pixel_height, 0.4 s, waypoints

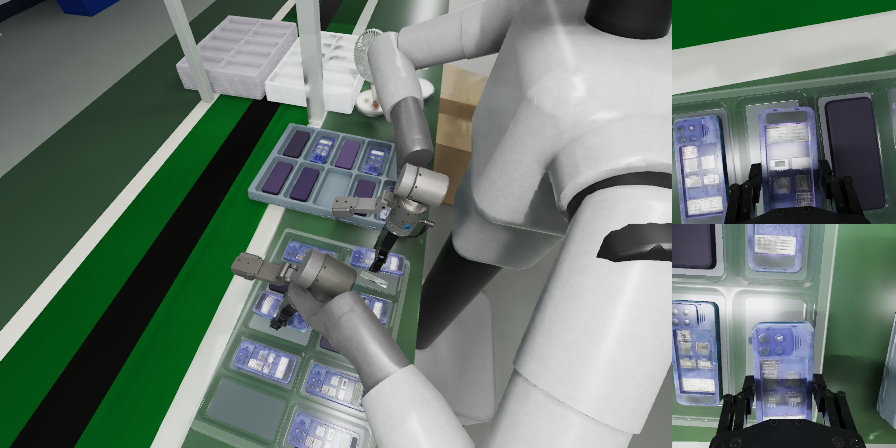R 96 651 368, -21 98 -1, 25 6 97, 55. L -118 655 244, -40 90 15, 35 0 93, 55. Camera 714, 0 81 58, 100 0 0

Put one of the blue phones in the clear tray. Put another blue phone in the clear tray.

R374263059500506500460 L279315055500494501460
